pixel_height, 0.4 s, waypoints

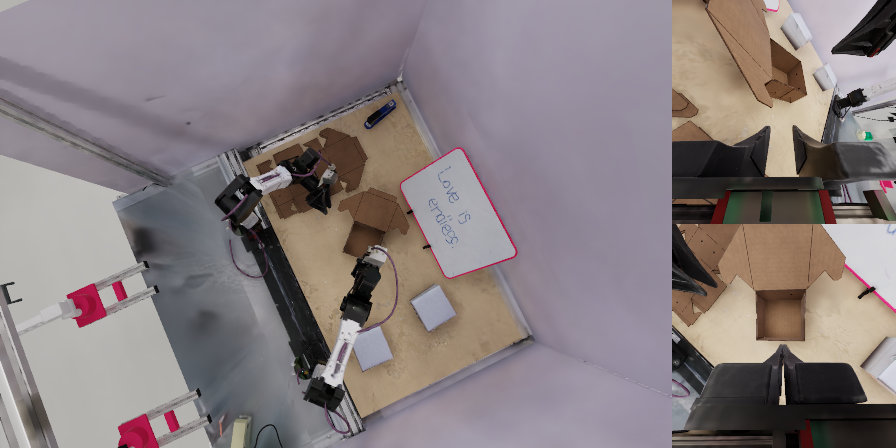R 103 1309 -4, 19 68 71, 94 8 -34, 0. L -30 1390 188, 74 26 -62, -34 -65 -68, 37. Camera 1490, 0 100 9, 100 0 0

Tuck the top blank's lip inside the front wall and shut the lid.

R361261190501503493500 L331201114478489503501
